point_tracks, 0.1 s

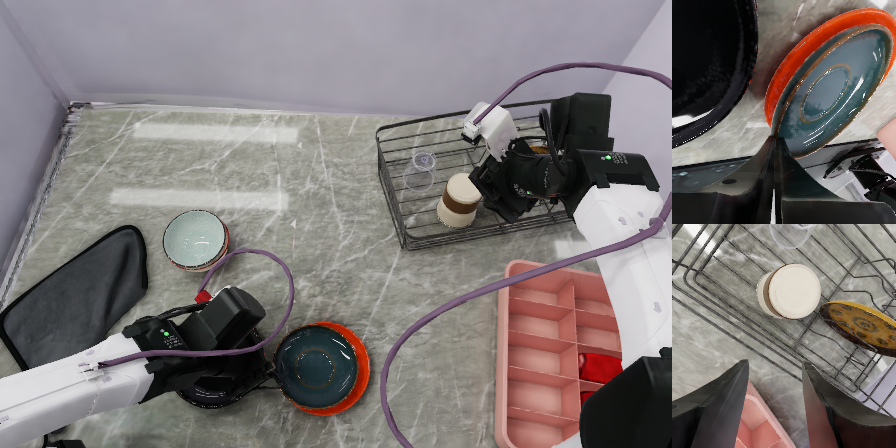R 247 -54 748, -36 -12 93, 63 -76 15, 44. L -98 239 745, 37 28 88, 81 -57 -16, 4. Camera 827, 2 -49 -87
0: (554.6, 194.2, 0.637)
1: (482.5, 205.1, 0.743)
2: (506.5, 174.2, 0.753)
10: (228.8, 378.1, 0.639)
11: (278.9, 374.2, 0.743)
12: (266.9, 382.2, 0.747)

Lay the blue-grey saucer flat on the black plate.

0: (516.3, 224.7, 0.626)
1: (439.7, 231.4, 0.721)
2: (469.5, 212.5, 0.745)
10: (198.8, 363.4, 0.599)
11: (256.9, 352.5, 0.705)
12: (247.8, 361.2, 0.709)
